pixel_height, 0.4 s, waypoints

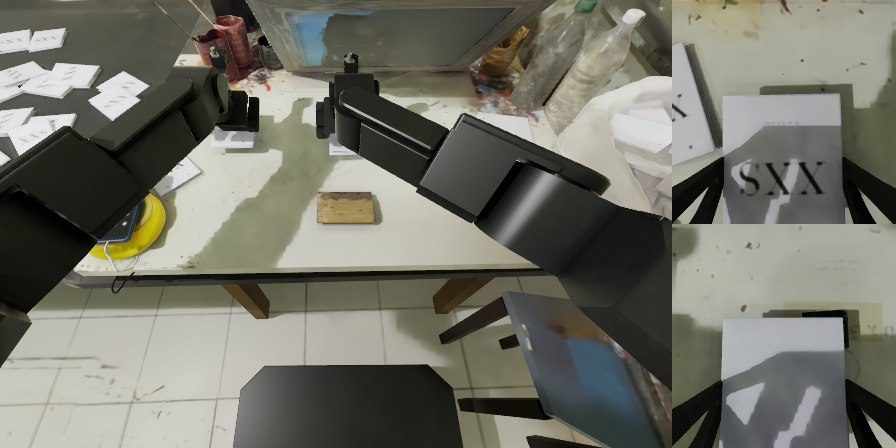R 28 444 487, 2 87 49, 100 -2 0, 87. L -219 444 504, -1 87 49, 100 2 -1, 87. Base. Camera 482, 0 86 50, 100 0 0

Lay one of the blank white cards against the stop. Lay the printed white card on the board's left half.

R350131034500500500494 L235127033500500500495
